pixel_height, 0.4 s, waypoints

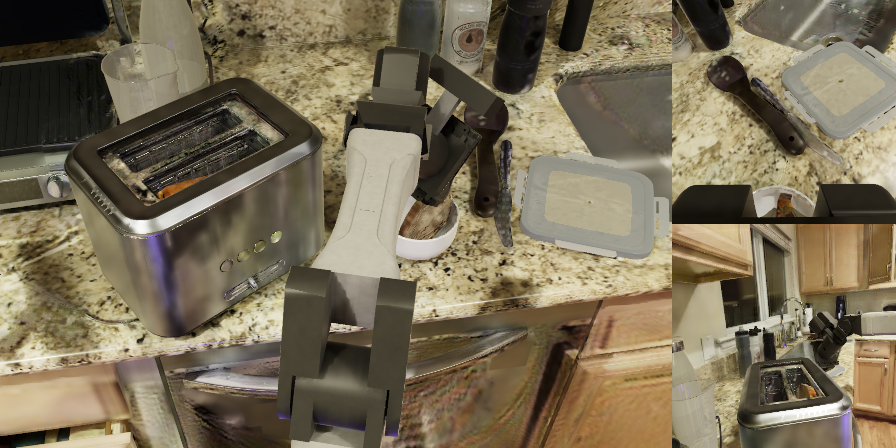R 125 621 668, 54 64 55, 65 10 -75, 11. Camera 711, 0 71 70, 100 0 0

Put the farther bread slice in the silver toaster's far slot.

R439185105499500500498
